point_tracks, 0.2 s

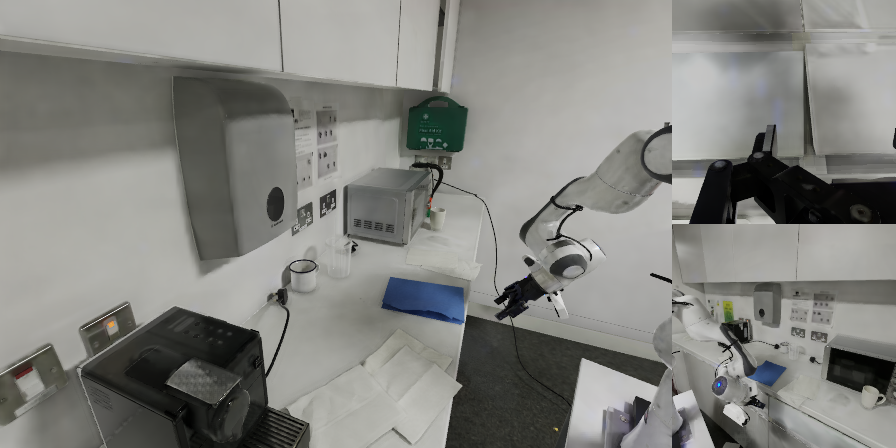R 526 283 1070, -58 64 50, -39 33 -86, 88. Camera 601, -1 -93 -36
0: (527.9, 290.5, 1.009)
1: (495.5, 301.5, 1.116)
2: (496.6, 319.7, 1.023)

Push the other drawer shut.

done
